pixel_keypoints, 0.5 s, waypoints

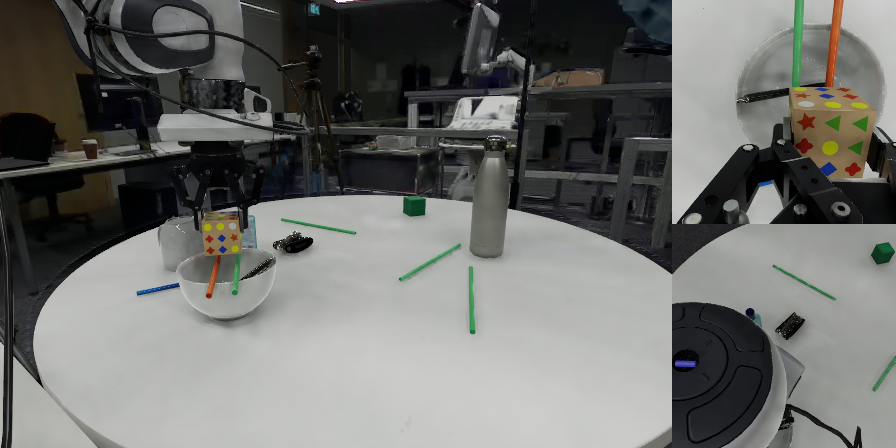R -176 4 647, -1 96 29, -98 5 -17, 54. Camera 326, -2 -96 -28

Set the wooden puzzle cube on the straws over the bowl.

R382402507401515501378518512
